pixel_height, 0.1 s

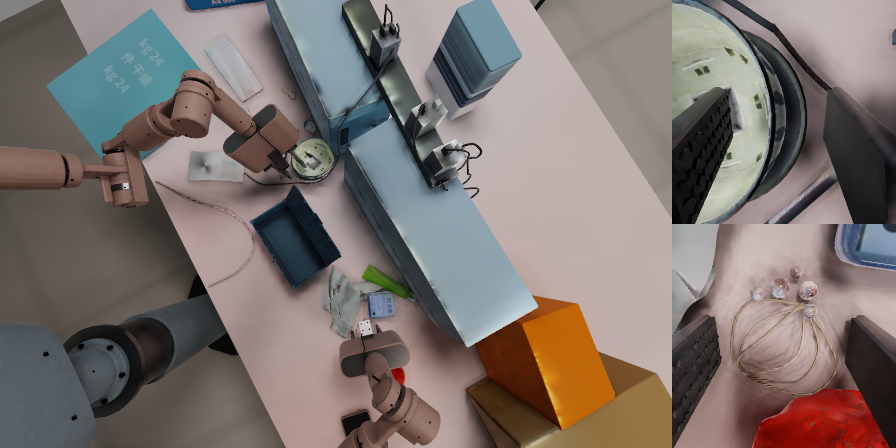R 75 896 -214, -2 100 7, 97 0 23, 61. L -115 835 225, 42 88 -23, -80 23 -55, 42. Camera 911, -1 100 9, 100 1 0

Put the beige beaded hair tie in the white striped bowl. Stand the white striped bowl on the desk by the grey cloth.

R366334013500500500498 L294168075500500500498
